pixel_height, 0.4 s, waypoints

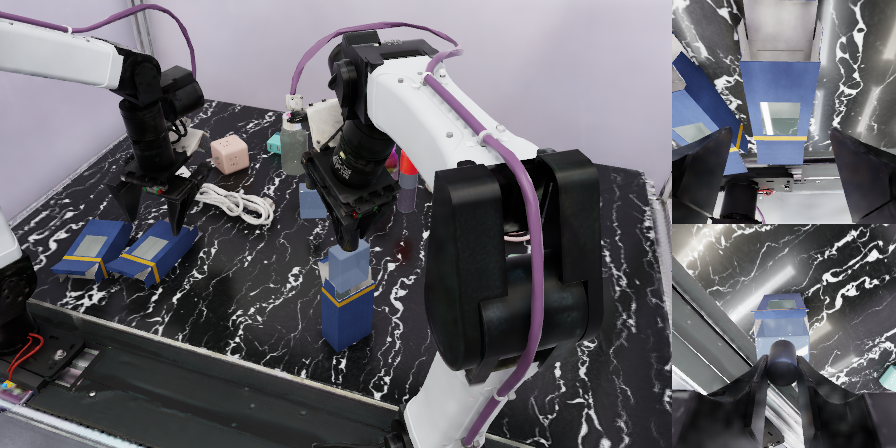R 17 453 553, -24 90 36, 82 0 57, 23. L -293 570 725, 2 100 6, 92 0 -38, 86. Camera 651, 0 63 78, 100 0 0

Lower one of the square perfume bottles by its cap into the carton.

R349238185499499500494 L155218081500500500501
